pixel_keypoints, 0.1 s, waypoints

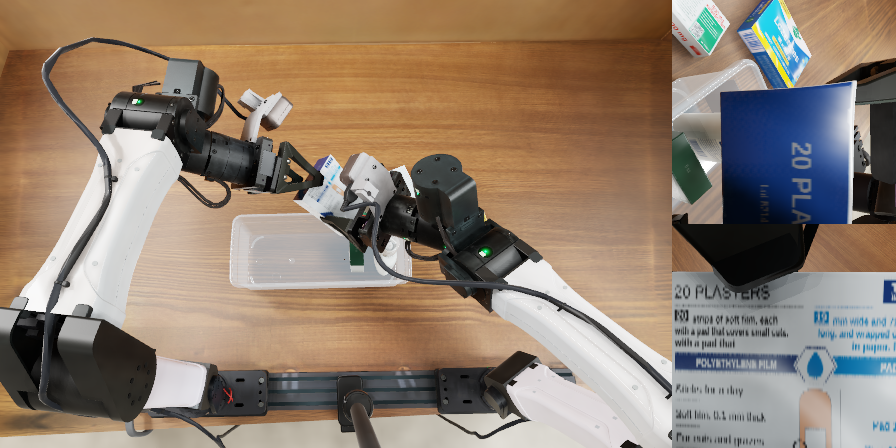R 5 -36 609, -78 -25 57, 47 -84 27, 69. L -46 -64 584, 84 18 52, 52 5 -85, 63. Camera 788, 0 -30 -95

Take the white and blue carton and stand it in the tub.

R572493501489500503516431500 L397412516489443518464447510
